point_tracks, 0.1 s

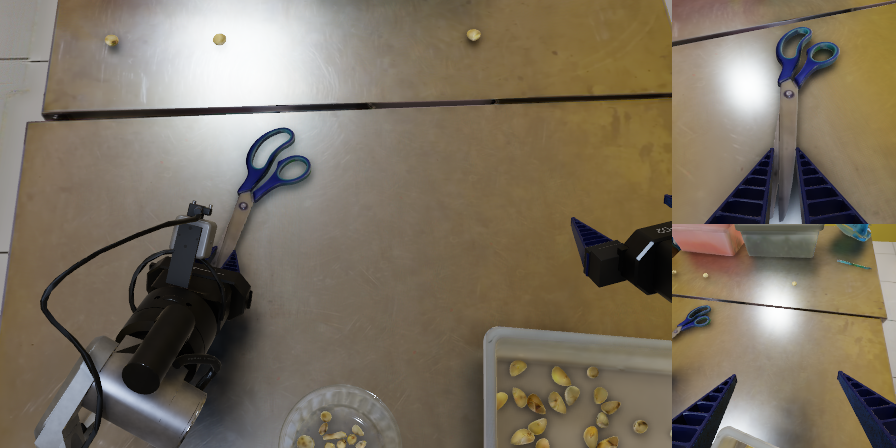R 289 -12 701, -25 -45 86, 96 -22 17, 103. L -146 38 912, 18 -48 86, 97 22 -8, 23. Camera 864, 2 -40 -92
0: (710.4, 272.7, 0.598)
1: (569.2, 225.7, 0.691)
2: (679.3, 198.5, 0.712)
10: (190.5, 306.6, 0.808)
11: (239.3, 257.1, 0.910)
12: (207.2, 249.6, 0.913)

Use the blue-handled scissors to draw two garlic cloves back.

10: (190.4, 306.7, 0.808)
11: (230.3, 255.1, 0.911)
12: (215.5, 251.7, 0.913)
